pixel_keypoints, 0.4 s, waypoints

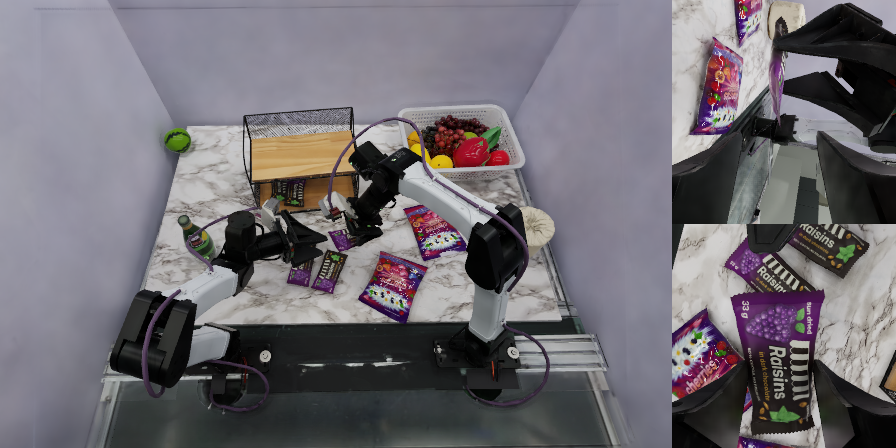R 44 23 921, -54 62 56, -43 -78 46, 52. L -42 48 895, 88 -25 40, 19 -58 -79, 61. Camera 954, 0 -51 -86

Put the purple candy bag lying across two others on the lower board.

R546466501523528503511498499 L455544531502507519497537526
